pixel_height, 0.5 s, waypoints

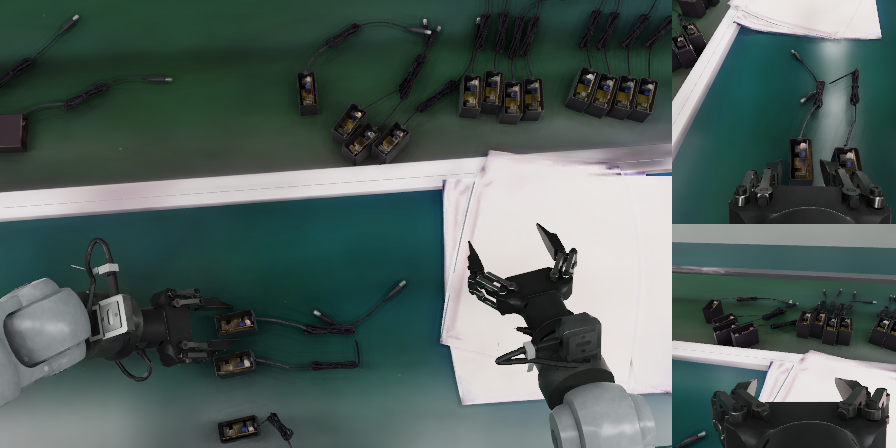R 211 1149 267, -21 57 80, 97 0 26, 89. L -137 1214 166, 63 76 14, 22 0 -98, 44. Camera 1252, 0 97 24, 100 0 0

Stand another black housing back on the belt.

L234324032499500500456
